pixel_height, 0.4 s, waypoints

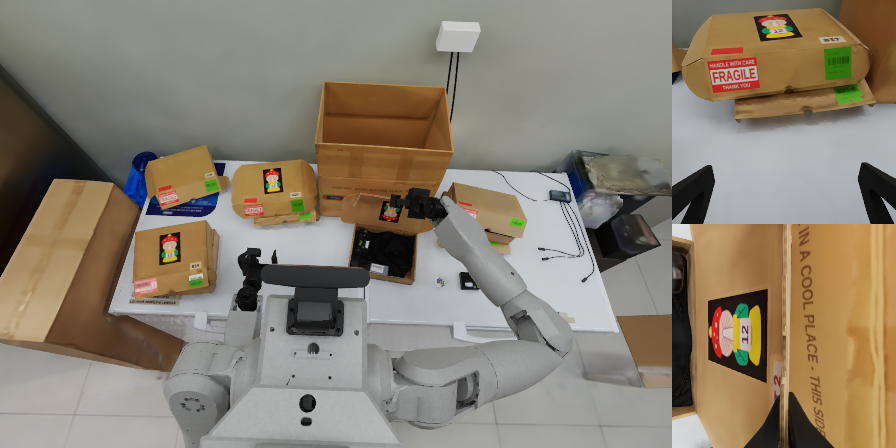R 275 1065 651, -26 76 59, 12 -58 80, 3. L -246 1173 493, 7 36 93, 100 0 -7, 89. Camera 1364, 2 89 46, 100 -2 0

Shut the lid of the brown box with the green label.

R406208296506500499497 L262252191
